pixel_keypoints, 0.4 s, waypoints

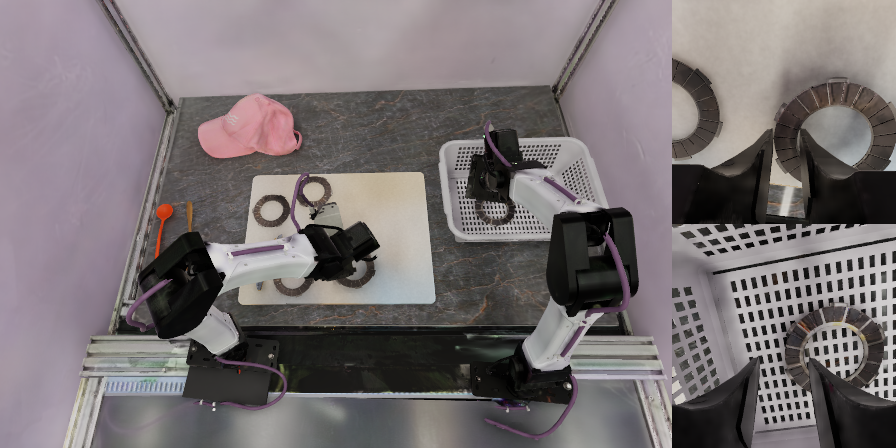R 349 -74 1014, 12 -10 99, 98 14 -10, 39. L 1 99 964, 1 -4 100, 98 -22 -2, 20. Camera 945, -6 -45 -89

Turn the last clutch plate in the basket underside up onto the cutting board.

R657459510631458511659463508 L495581505497567506488570504
